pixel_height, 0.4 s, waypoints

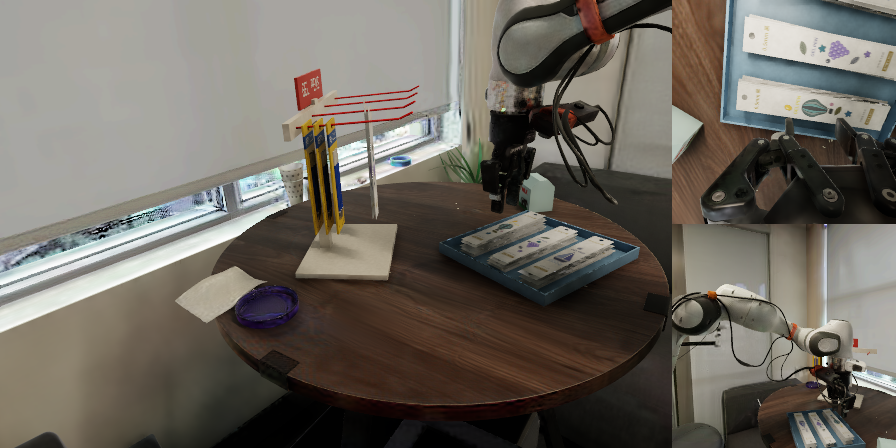R 280 312 756, -3 100 0, -76 -2 -65, 47. Camera 386, -4 39 92, 100 9 0

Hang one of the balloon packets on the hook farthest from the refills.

R513203073502406497499
